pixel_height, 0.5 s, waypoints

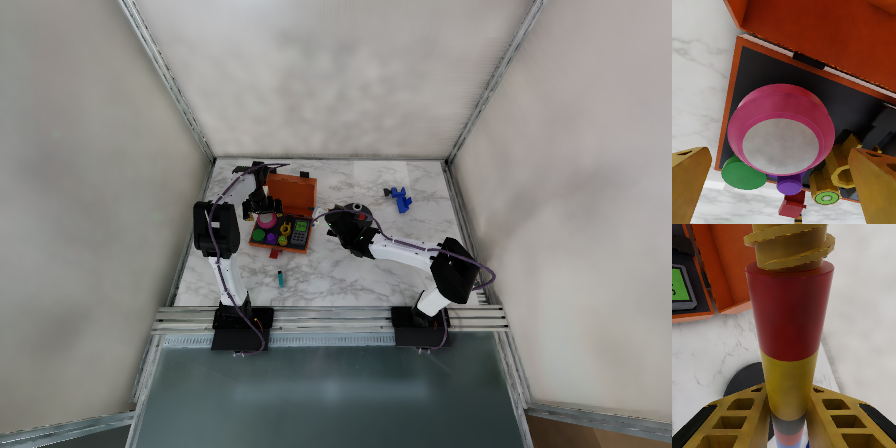R 13 791 503, -24 49 84, 36 -75 55, 21. L -259 891 542, 0 100 -1, 98 0 20, 92. Camera 969, 2 87 50, 100 -2 0

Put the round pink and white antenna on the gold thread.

R335212178500500500479 L267219057502500500501
